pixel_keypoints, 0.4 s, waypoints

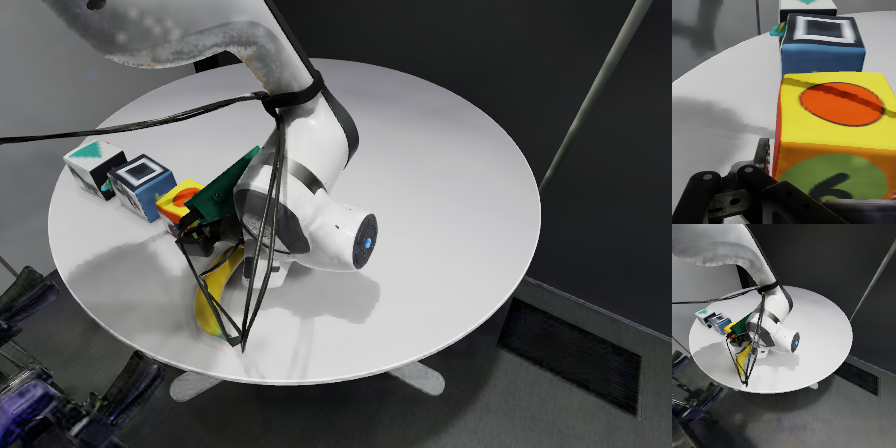R -239 -15 657, -81 -11 58, 51 -61 60, 84. Camera 517, 3 -69 -73

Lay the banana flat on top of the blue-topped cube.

R388394243314431299376379311
